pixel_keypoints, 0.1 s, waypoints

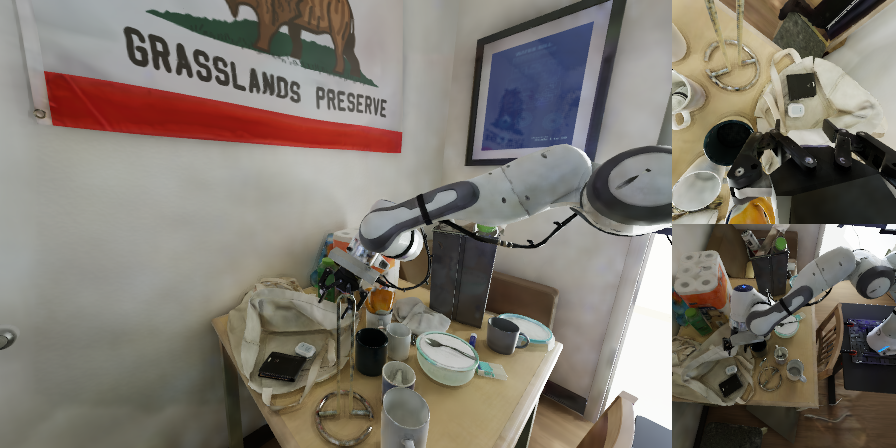R -13 246 721, -47 88 9, -83 -47 31, 74. Camera 563, 2 -98 -20

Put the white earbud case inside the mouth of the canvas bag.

done
